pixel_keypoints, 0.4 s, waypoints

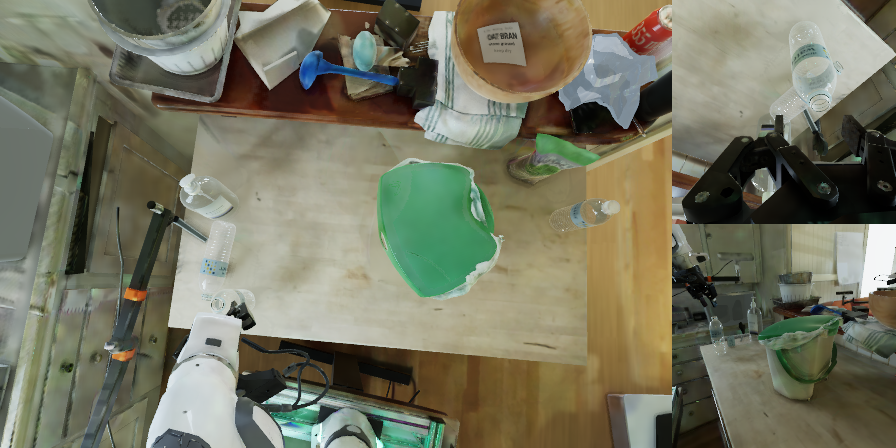R -214 170 719, -17 -22 96, -87 49 -4, 58. Camera 995, 0 -14 -99

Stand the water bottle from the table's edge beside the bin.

R374694505398625504360661499
